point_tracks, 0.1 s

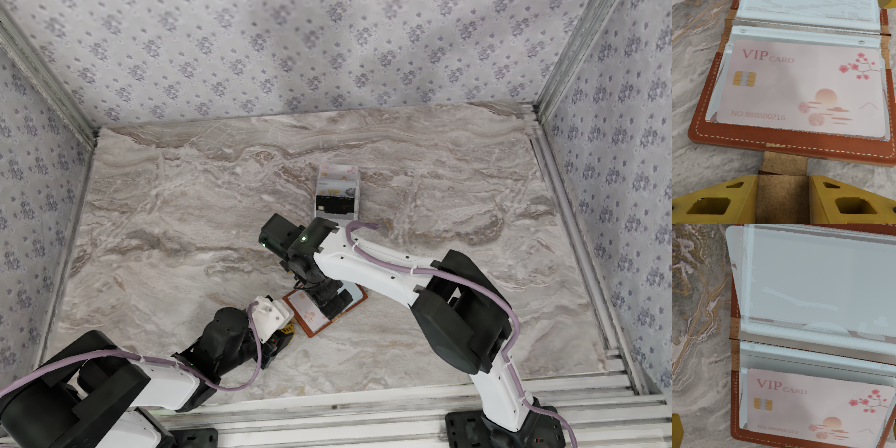R -40 127 906, -3 38 92, 67 69 -26, 92. L -104 200 914, 59 -20 78, 68 64 -36, 20. Camera 913, -2 -47 -88
0: (315.2, 270.4, 0.795)
1: (297.6, 267.4, 0.920)
2: (334.7, 308.5, 0.891)
10: (238.7, 348.0, 0.820)
11: (290.7, 330.9, 0.907)
12: (277.8, 316.4, 0.921)

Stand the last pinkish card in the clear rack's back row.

0: (313.9, 275.3, 0.807)
1: (301.9, 276.9, 0.934)
2: (334.4, 320.2, 0.890)
10: (238.6, 348.1, 0.820)
11: (290.0, 330.3, 0.907)
12: (278.2, 317.1, 0.920)
